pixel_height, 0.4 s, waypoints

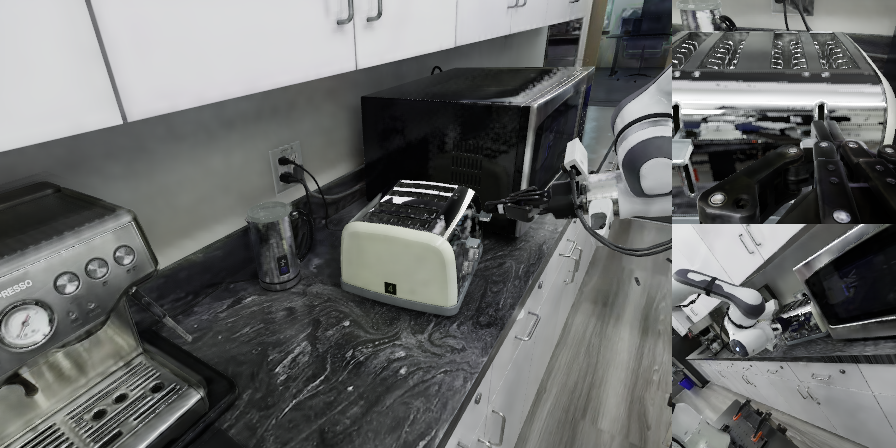R 297 370 778, -85 25 47, 48 0 88, 1. Camera 530, -4 44 90, 100 8 0

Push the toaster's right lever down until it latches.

R489230106501500501499
